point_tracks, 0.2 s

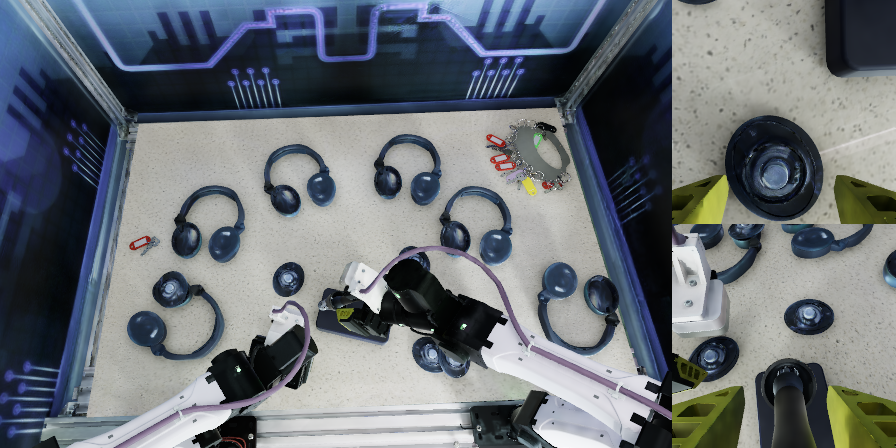R 22 138 775, -74 1 67, 38 -82 43, 43. L -97 254 844, 14 7 99, 96 24 -15, 58. Camera 917, -1 -40 -92
0: (404.6, 308.5, 0.695)
1: (341.7, 316.3, 0.761)
2: (354.5, 284.9, 0.789)
10: (268.9, 369.2, 0.725)
11: (305.9, 358.5, 0.838)
12: (268.5, 347.3, 0.850)

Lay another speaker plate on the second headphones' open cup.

0: (404.6, 308.4, 0.695)
1: (341.7, 316.5, 0.761)
2: (354.6, 284.6, 0.789)
10: (270.2, 371.5, 0.739)
11: (304.9, 358.9, 0.854)
12: (267.3, 348.3, 0.863)
